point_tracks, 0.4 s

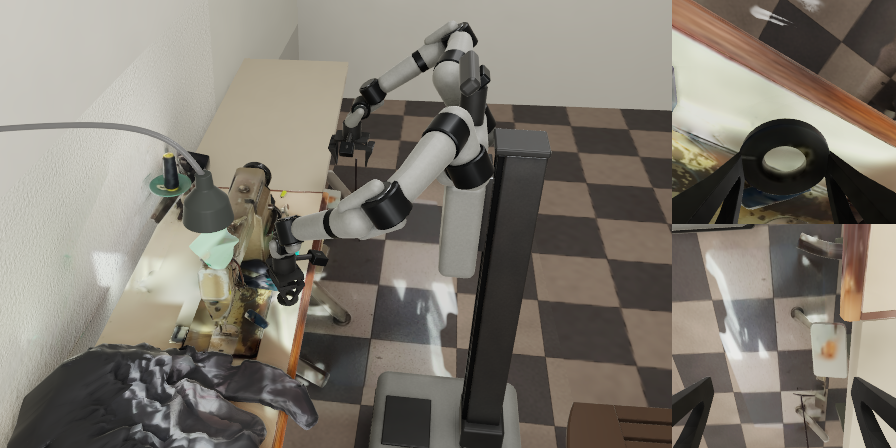R 48 -194 2258, 0 83 56, -98 -11 15, 89. L -123 180 1817, 2 83 56, 42 50 -75, 49. Camera 1237, 0 -83 -56
0: (352.0, 127.0, 2.190)
1: (368.8, 163.4, 2.249)
2: (334.2, 160.1, 2.266)
10: (283.9, 257.5, 1.750)
11: (292.0, 304.0, 1.791)
12: (281.7, 288.0, 1.844)

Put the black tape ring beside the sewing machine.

0: (352.1, 127.0, 2.190)
1: (368.8, 163.4, 2.250)
2: (334.3, 160.1, 2.266)
10: (279.5, 271.7, 1.708)
11: (283.9, 313.5, 1.766)
12: (279.9, 306.9, 1.786)
